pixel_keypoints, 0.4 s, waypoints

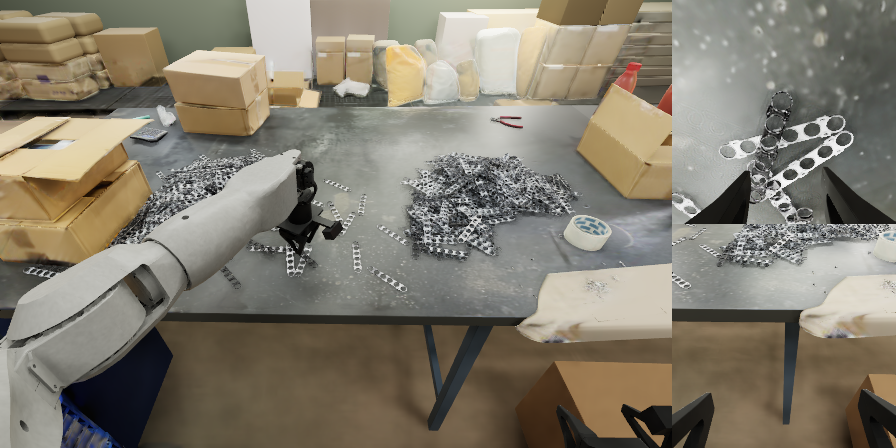R 371 272 473, 2 -31 95, 100 -1 -2, 89. L -83 52 827, 1 76 65, -50 57 -66, 44. Base. Camera 637, -1 -77 -64

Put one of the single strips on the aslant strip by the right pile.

R838893500720784500795784500 L463474500461541503473521497 B521500500
